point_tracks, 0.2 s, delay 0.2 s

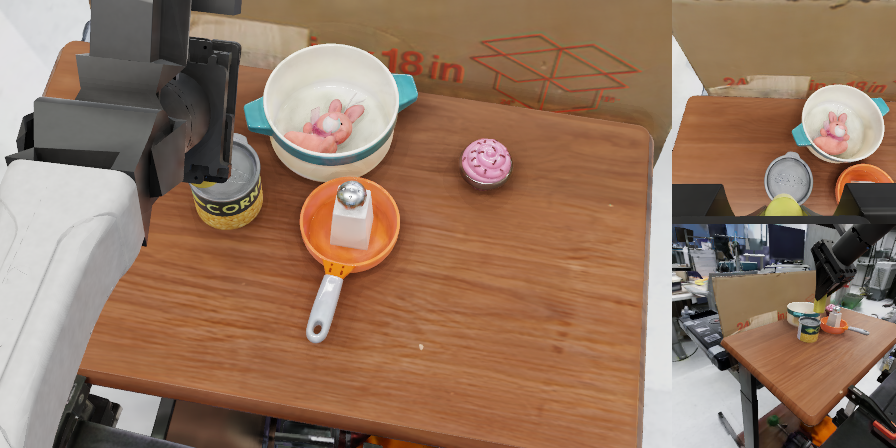R -112 -59 771, 9 -26 96, 99 13 -6, 26. Camera 798, 0 -46 -89
0: (155.1, 183.0, 0.656)
1: (166.9, 145.7, 0.772)
2: (224.3, 152.8, 0.770)

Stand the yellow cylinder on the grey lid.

0: (159.1, 187.3, 0.661)
1: (174.7, 148.6, 0.777)
2: (223.5, 154.4, 0.775)
